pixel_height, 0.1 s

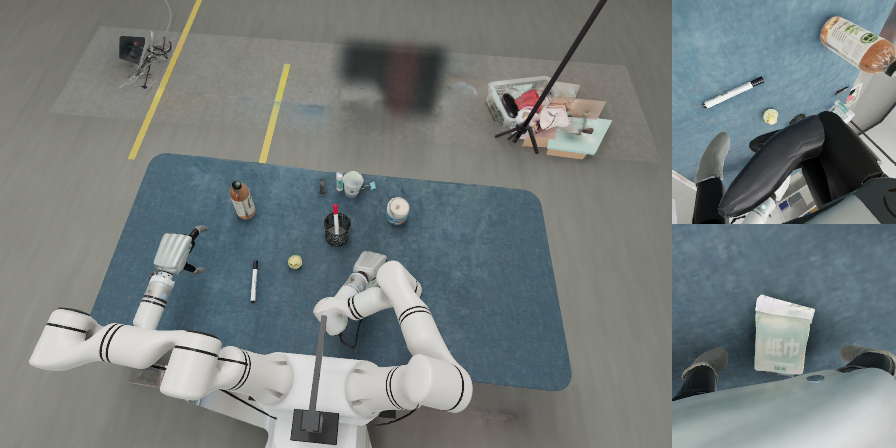R 124 1210 457, 0 100 -1, 42 0 91, 95, tips 1 72 140, -4 157 143, -16 85 90, -29 92 71, -48 91 67. L -362 1035 467, 53 75 38, 8 -49 87, 103, tips 3 70 139, 11 162 138, 21 84 89, 45 91 98, 52 87 60. Camera 1259, 2 88 47, 100 -2 0

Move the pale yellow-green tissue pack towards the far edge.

R367278043500501500506t500501500i500500500 L203250224500500500501i500500500
